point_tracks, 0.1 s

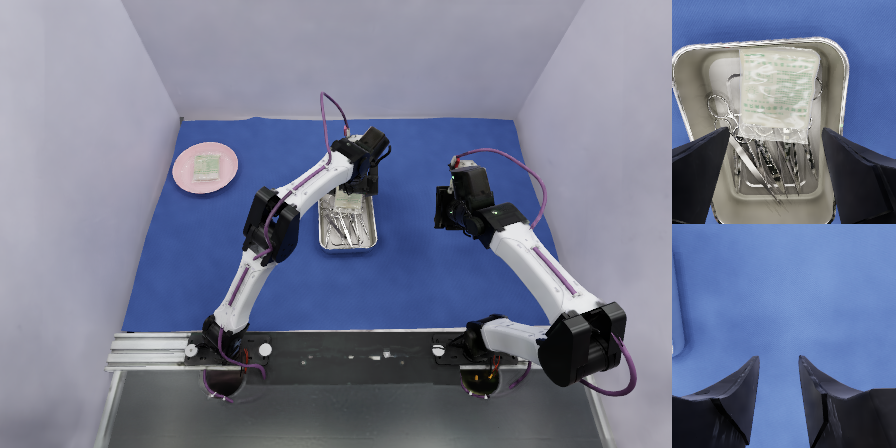R 275 -17 932, -3 -21 98, 100 -1 3, 38. L 41 -93 1055, -3 3 100, 100 2 3, 85. Camera 952, 2 -49 -87
0: (462.6, 227.5, 0.814)
1: (433.7, 217.2, 0.931)
2: (456.5, 217.0, 0.933)
10: (353.8, 185.9, 0.935)
11: (368.8, 191.8, 1.057)
12: (331.9, 191.0, 1.054)

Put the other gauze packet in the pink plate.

0: (462.5, 227.4, 0.814)
1: (433.8, 217.2, 0.931)
2: (456.5, 217.0, 0.932)
10: (355.1, 190.6, 0.966)
11: (370.4, 195.1, 1.087)
12: (334.4, 194.4, 1.085)
